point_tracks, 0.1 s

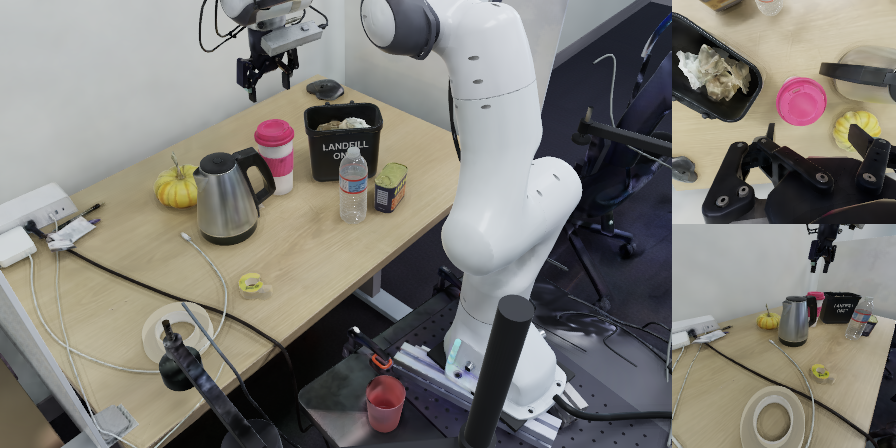R -150 -294 1324, -1 74 67, -76 43 -49, 89. Camera 915, -1 -75 -66
0: (266.5, 44.9, 1.244)
1: (289.3, 87.6, 1.351)
2: (250.1, 102.8, 1.297)

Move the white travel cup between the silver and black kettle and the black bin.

0: (268.5, 47.3, 1.244)
1: (292.2, 90.0, 1.349)
2: (253.1, 105.6, 1.296)
